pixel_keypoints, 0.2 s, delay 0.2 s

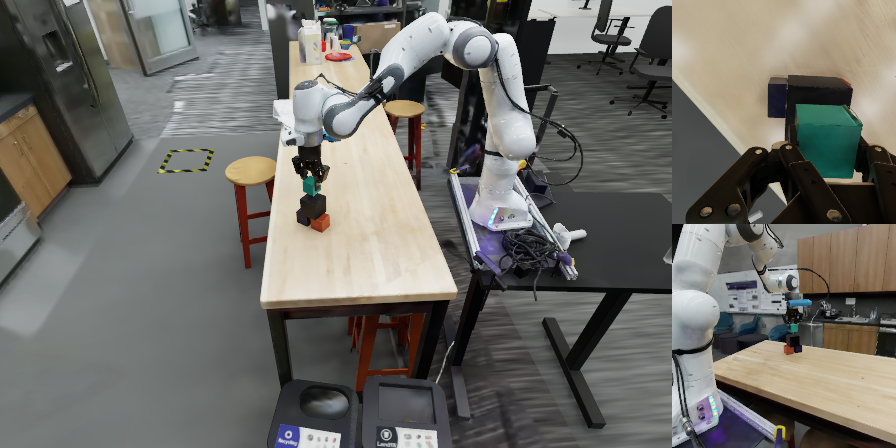R -83 -131 1286, 0 78 63, 83 35 -44, 45. Camera 873, 0 -78 -63

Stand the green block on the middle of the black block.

R474405508473449501479452514
